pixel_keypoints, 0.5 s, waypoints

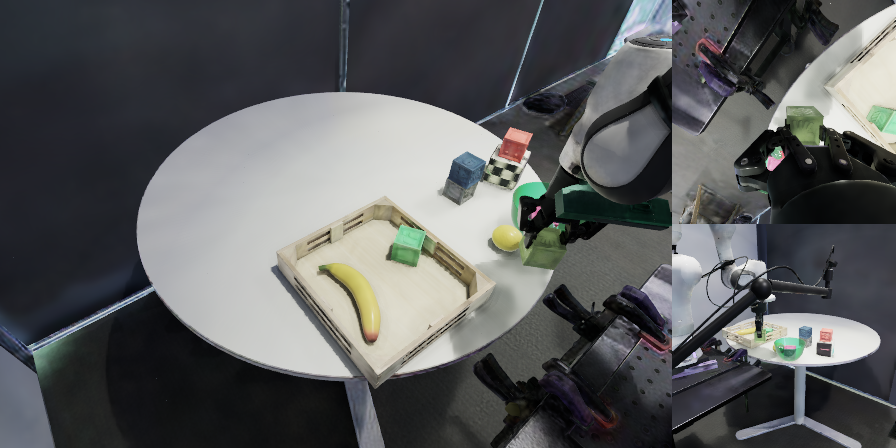R 369 36 674, -1 71 71, -98 -14 12, 48. Camera 608, 1 -71 -71

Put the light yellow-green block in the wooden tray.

R664429404649517420631514414
